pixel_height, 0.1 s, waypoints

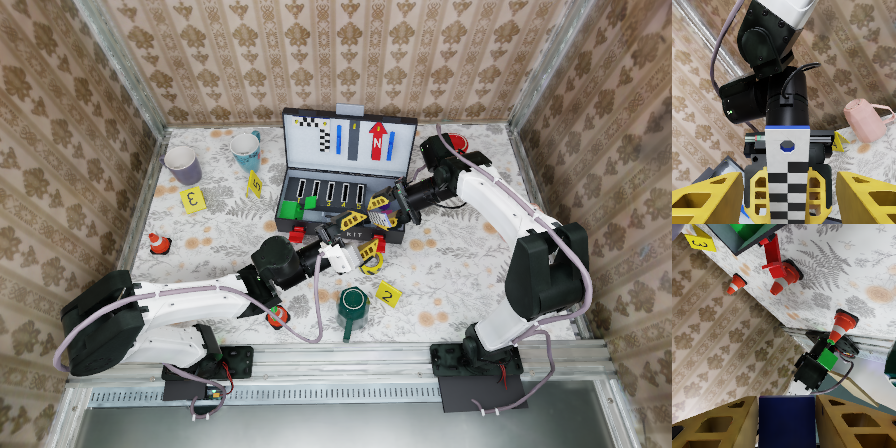R 81 700 435, -85 52 -11, 44 59 -68, 27. L 54 624 351, 88 -11 46, 44 57 -69, 44. Camera 901, -1 86 51, 100 1 0

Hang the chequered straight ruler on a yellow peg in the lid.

R375214201500500500490 L378225283500499500501
